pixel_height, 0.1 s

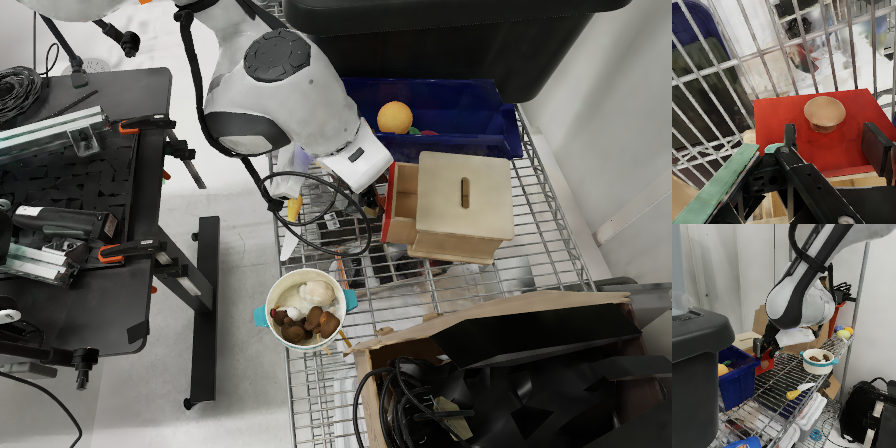R 69 632 375, 39 92 6, 14 -12 98, 53. Camera 713, -1 89 45, 100 1 0

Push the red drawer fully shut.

R400200073498499499499
